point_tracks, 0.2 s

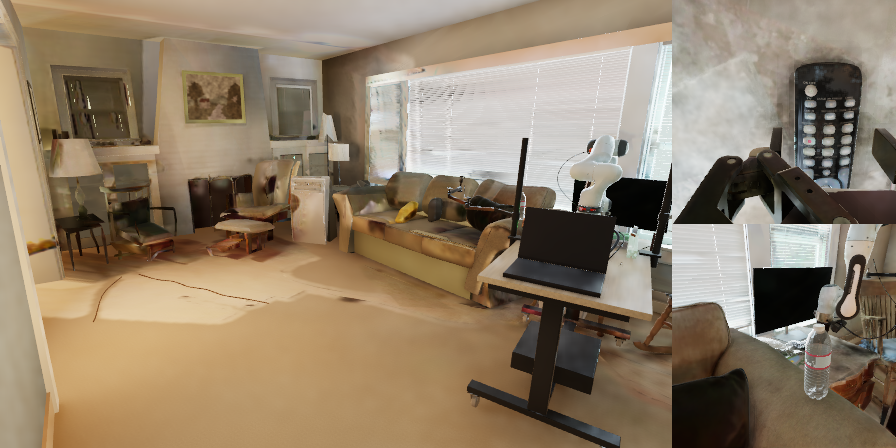R 1814 100 2794, 5 95 30, -77 -15 62, 70. Camera 770, 0 -97 -23
0: (594.3, 222.0, 2.758)
1: (599.4, 239.2, 2.766)
2: (584.6, 237.1, 2.822)

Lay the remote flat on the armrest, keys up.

0: (594.3, 224.1, 2.767)
1: (599.5, 241.2, 2.776)
2: (584.7, 239.0, 2.831)
